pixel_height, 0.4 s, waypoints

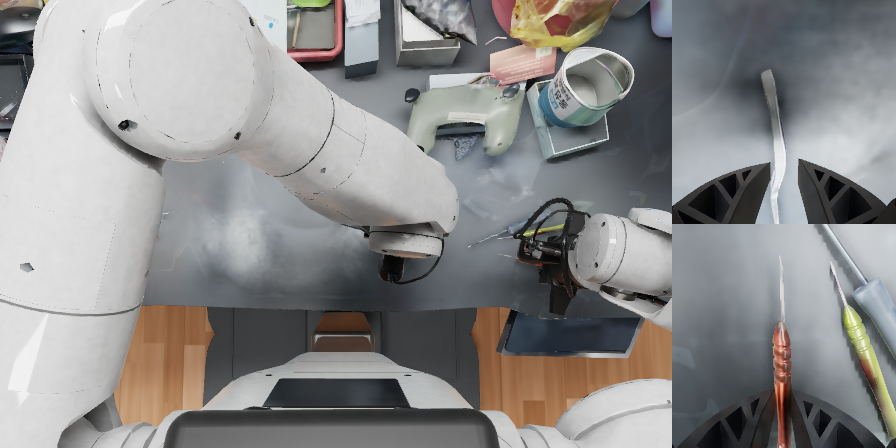R 321 824 16, -1 100 -1, 24 1 97, 9. L 66 804 71, 0 100 0, -99 0 11, 26. Camera 854, -2 99 10, 100 2 0

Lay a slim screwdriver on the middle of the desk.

R538262070501510498491 L342226073501524500501
